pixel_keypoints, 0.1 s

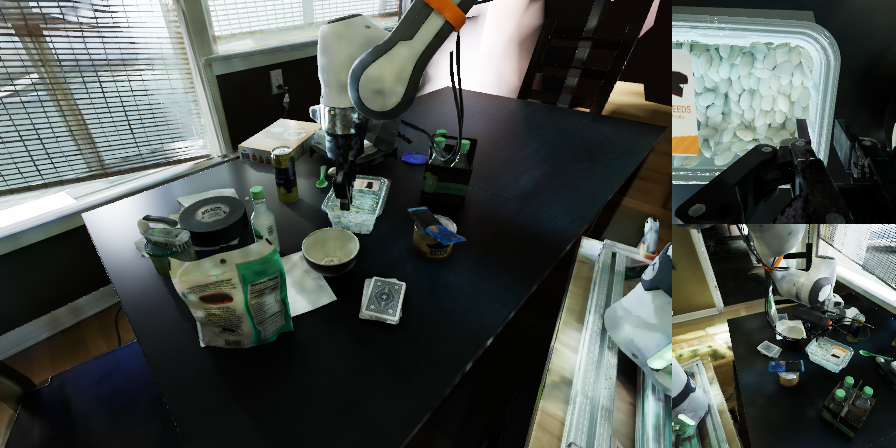R 23 -49 723, 4 81 59, -23 58 -78, 25. Camera 480, -4 -81 -59

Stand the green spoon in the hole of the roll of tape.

R506365499507433511508455487
